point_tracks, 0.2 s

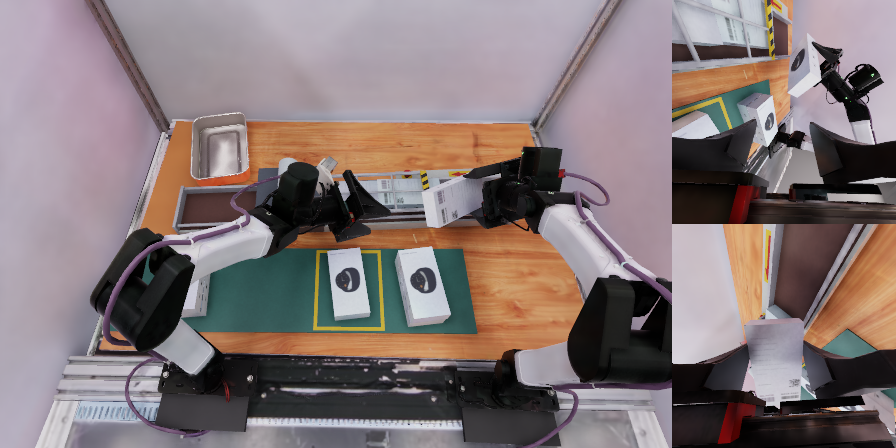R 312 -70 858, -8 -22 97, 24 94 23, 79. L 80 -9 793, 87 -12 48, 38 -44 -81, 86. Camera 855, -2 -51 -86
0: (499.7, 201.7, 0.742)
1: (470.0, 171.9, 0.847)
2: (476.7, 214.0, 0.870)
10: (323.6, 226.9, 0.736)
11: (386.6, 207.5, 0.750)
12: (363.1, 230.4, 0.836)

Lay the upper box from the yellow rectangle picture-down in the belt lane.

0: (502.2, 190.0, 0.745)
1: (480.9, 174.9, 0.864)
2: (489.8, 211.8, 0.864)
10: (316.7, 245.5, 0.739)
11: (375.7, 229.8, 0.782)
12: (345.2, 249.6, 0.855)
